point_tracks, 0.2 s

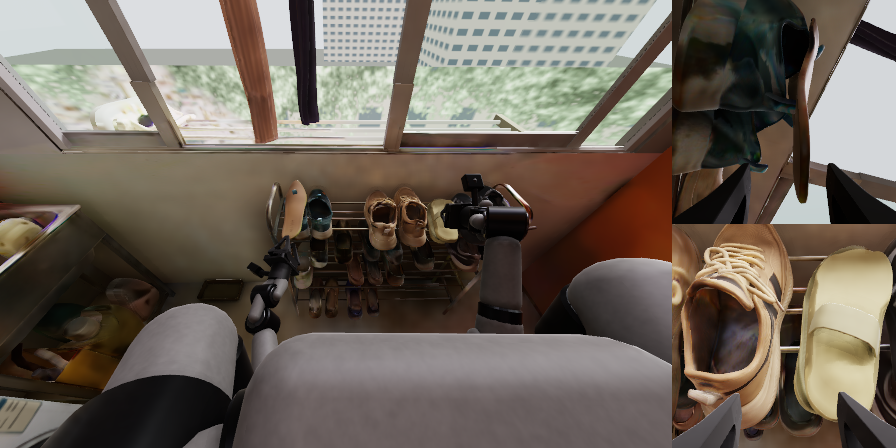R 347 -29 648, 0 -11 99, 100 0 0, 49. L -147 58 677, 10 -75 66, -33 -65 -69, 37. Base. Camera 621, 1 -69 -72
0: (477.4, 217.9, 0.529)
1: (439.9, 214.4, 0.648)
2: (462.6, 214.5, 0.649)
10: (278.9, 277.2, 0.597)
11: (284.8, 236.9, 0.657)
12: (293.5, 247.7, 0.696)
base: (0.000, 0.000, 0.000)

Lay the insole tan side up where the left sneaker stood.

0: (477.6, 217.8, 0.529)
1: (439.7, 214.4, 0.648)
2: (462.9, 214.5, 0.649)
10: (279.5, 274.0, 0.601)
11: (288.2, 237.7, 0.673)
12: (291.2, 241.5, 0.686)
base: (0.000, 0.000, 0.001)
